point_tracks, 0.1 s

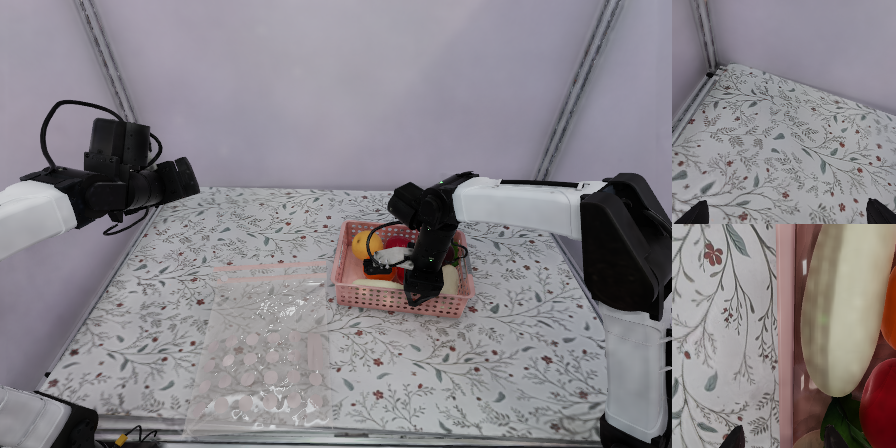R 156 140 745, -12 76 64, 14 -63 77, 43. L -320 -75 705, -5 -16 99, 95 -30 0, 89. Camera 668, -1 -76 -64
0: (429.8, 250.9, 0.668)
1: (413.4, 305.4, 0.721)
2: (412.7, 281.3, 0.769)
10: (139.3, 188.8, 0.586)
11: (196.6, 176.4, 0.704)
12: (142.3, 193.5, 0.705)

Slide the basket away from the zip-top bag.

0: (430.0, 251.8, 0.671)
1: (413.4, 303.7, 0.728)
2: (413.3, 283.9, 0.768)
10: (139.3, 188.7, 0.586)
11: (196.5, 176.3, 0.704)
12: (142.2, 193.4, 0.705)
